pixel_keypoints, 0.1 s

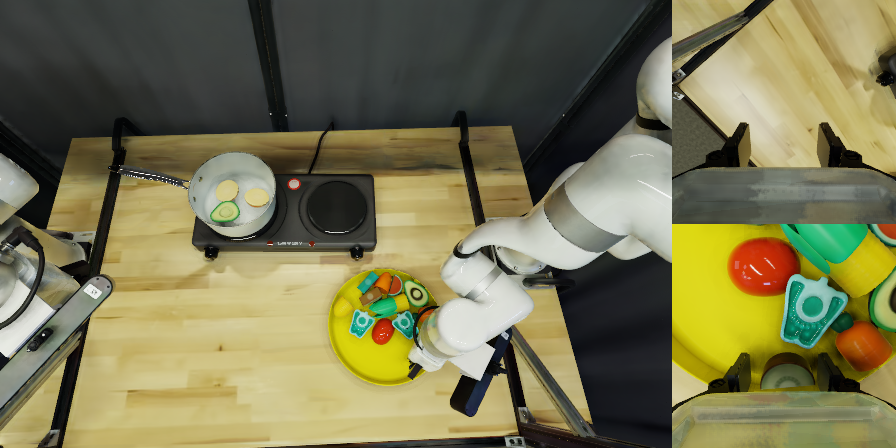R 184 262 829, 0 41 91, 56 -76 34, 63. L -399 139 592, -1 40 92, 57 -75 33, 59. Camera 886, 1 -40 -91

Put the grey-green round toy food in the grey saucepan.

R599672503581695511591670495 L180610500260603501217671499
